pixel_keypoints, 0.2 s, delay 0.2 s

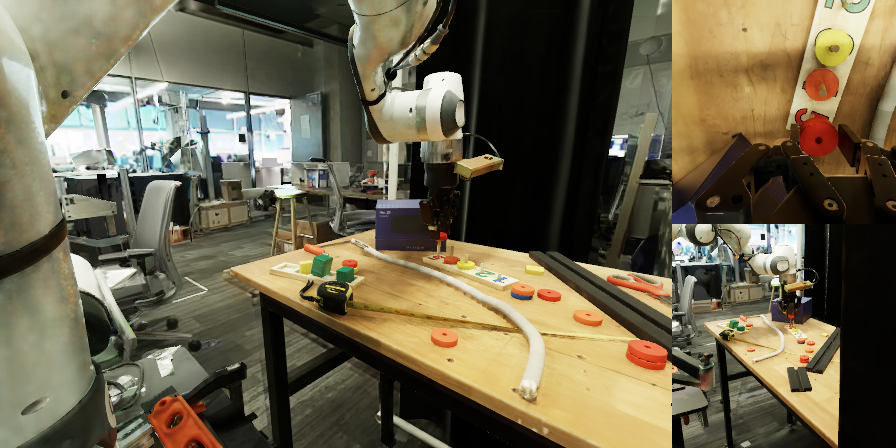R 248 21 788, 8 96 28, -75 24 -62, 36. Camera 267, -2 -98 -21

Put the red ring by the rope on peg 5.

R605440506609511500600518511
